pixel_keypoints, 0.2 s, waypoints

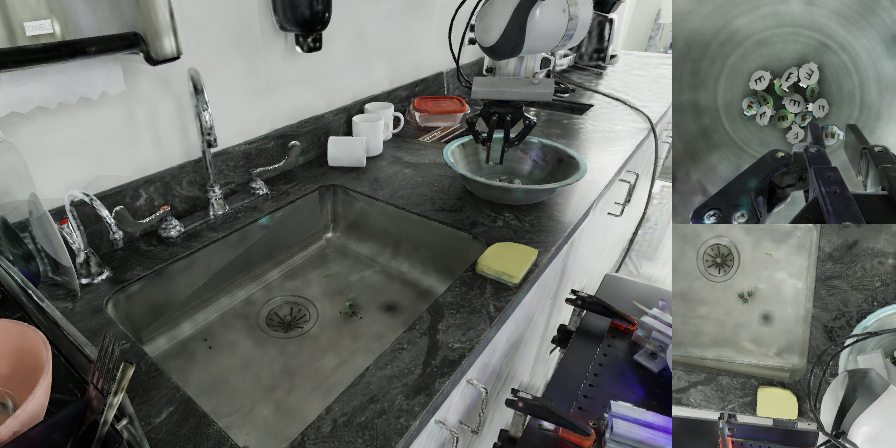R 331 -139 901, 5 85 52, -94 -13 30, 20. Camera 572, -3 -85 -52

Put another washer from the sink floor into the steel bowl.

R668328513663413516653411509
